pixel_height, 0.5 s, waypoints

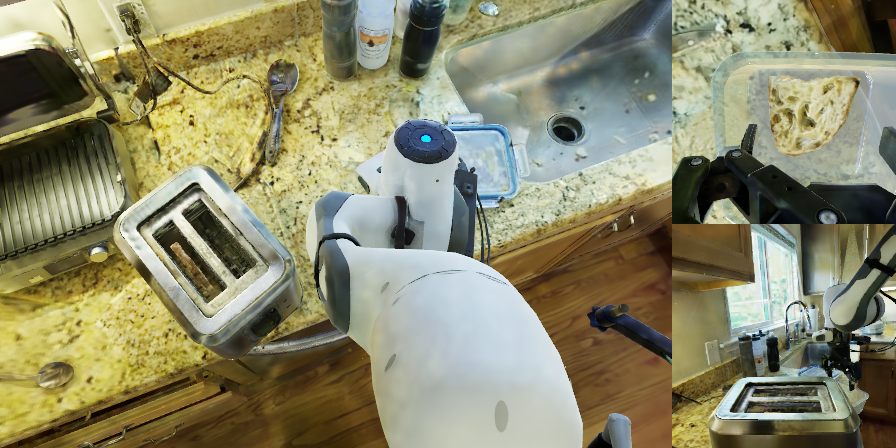R 104 801 282, 1 100 -3, -17 -2 -98, 88. Camera 883, 0 92 38, 100 0 0

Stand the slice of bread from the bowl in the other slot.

R397266010503499502499
